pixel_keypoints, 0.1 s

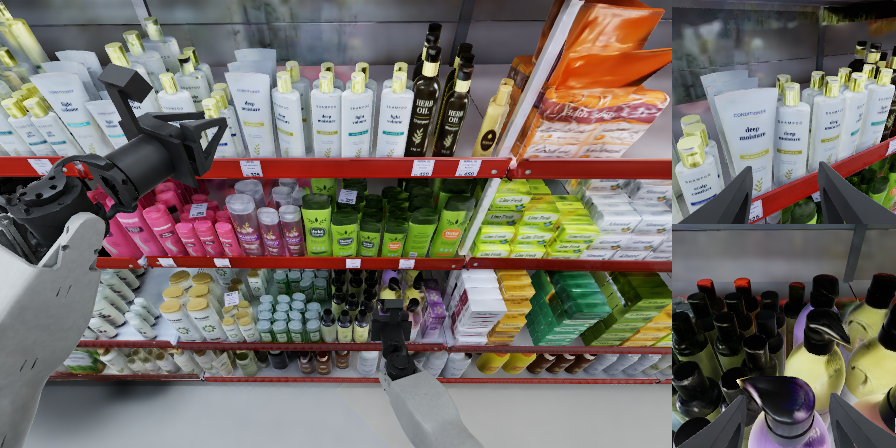R 141 235 933, -1 -48 88, 100 -1 1, 51. L -178 -142 465, 49 -64 60, 87 35 -34, 41. Base. Camera 1042, -1 -68 -73

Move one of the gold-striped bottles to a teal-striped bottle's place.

R559688475537635478566634478 L302418500390357500358342500
